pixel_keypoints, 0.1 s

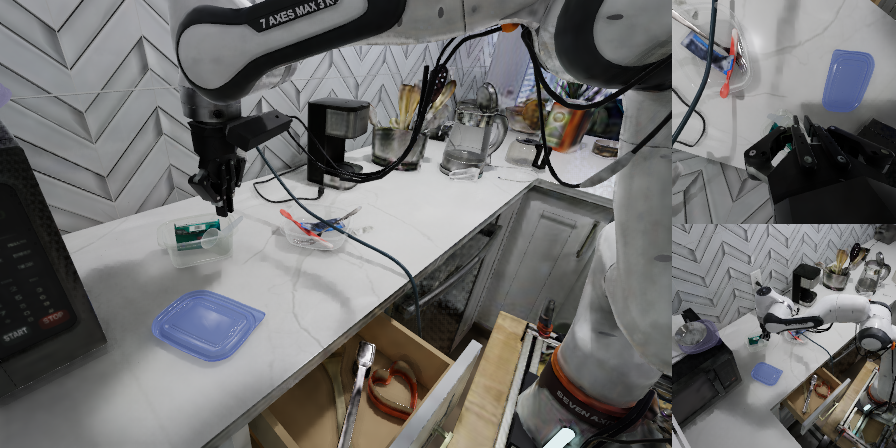R -209 -30 611, -7 85 53, -33 48 -81, 16. Camera 446, 5 -85 -52

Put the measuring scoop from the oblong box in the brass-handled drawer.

R367376548379458546374473539
